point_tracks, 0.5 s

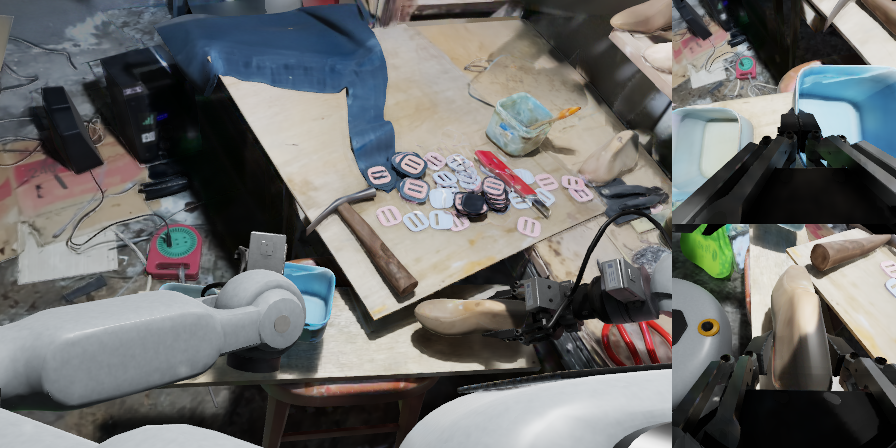R 247 154 923, -76 25 60, 7 -89 45, 53. L -107 107 897, -8 3 100, 99 11 7, 3. Camera 838, 9 -58 -81
0: (561.1, 306.7, 0.851)
1: (488.8, 340.7, 0.907)
2: (486.4, 297.2, 0.940)
10: (264.7, 299.1, 0.777)
11: (275.7, 292.1, 0.898)
12: (260.9, 290.6, 0.896)

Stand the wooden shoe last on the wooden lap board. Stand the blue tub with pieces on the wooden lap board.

0: (552.2, 319.3, 0.882)
1: (482.4, 339.7, 0.947)
2: (481.5, 321.1, 0.962)
10: (264.0, 313.1, 0.800)
11: (273.4, 305.3, 0.920)
12: (261.0, 304.0, 0.918)
